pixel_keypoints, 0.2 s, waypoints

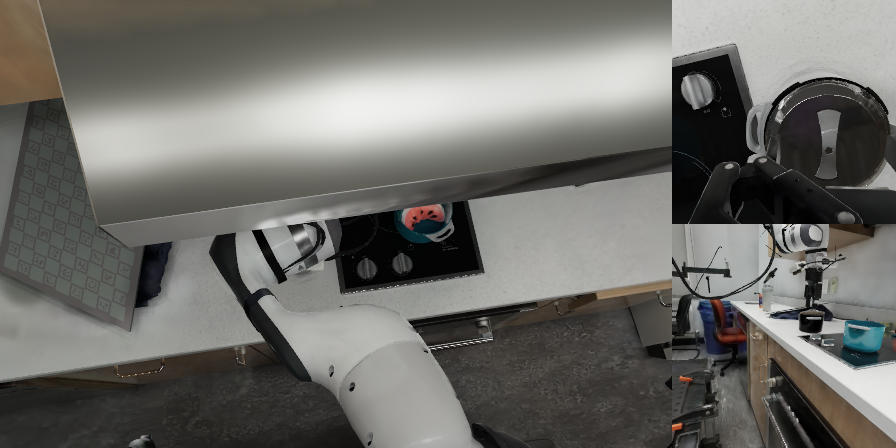R -85 31 1023, 1 34 94, -100 -5 3, 85. Camera 1084, -1 -31 -95

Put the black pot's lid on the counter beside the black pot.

R452488501474521503441518501
